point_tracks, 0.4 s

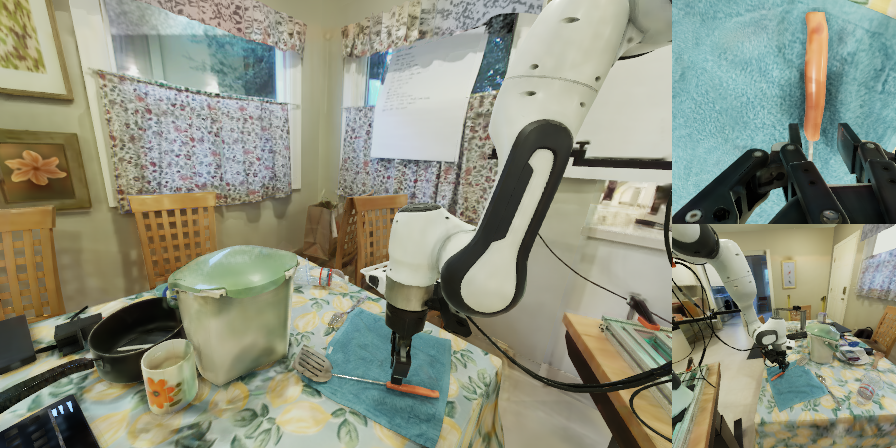R 124 301 546, -5 96 28, -18 27 -95, 29. Camera 481, 4 -96 -27
0: (403.7, 321.1, 0.512)
1: (396.1, 362.3, 0.569)
2: (397.0, 381.2, 0.523)

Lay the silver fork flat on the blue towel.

0: (391.1, 291.4, 0.555)
1: (383.4, 332.6, 0.612)
2: (388.7, 347.9, 0.565)
